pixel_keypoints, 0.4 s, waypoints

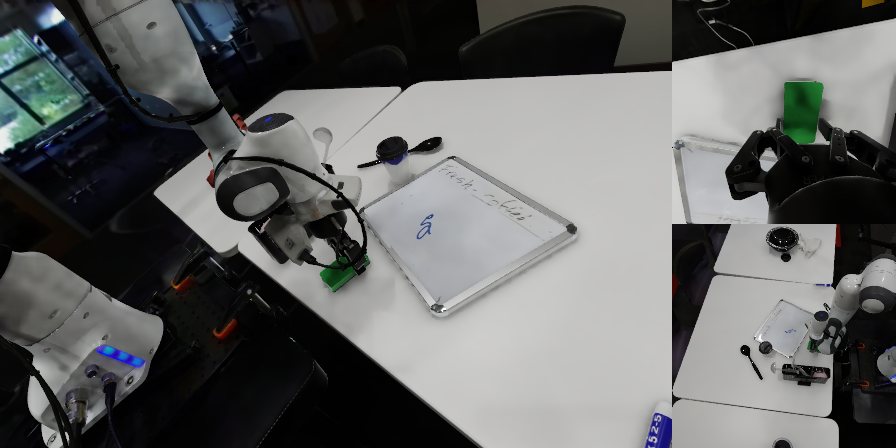R 32 82 699, 38 69 61, -51 -40 76, 69. Camera 508, -39 -69 -61

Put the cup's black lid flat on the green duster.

R489480475524555481502528476
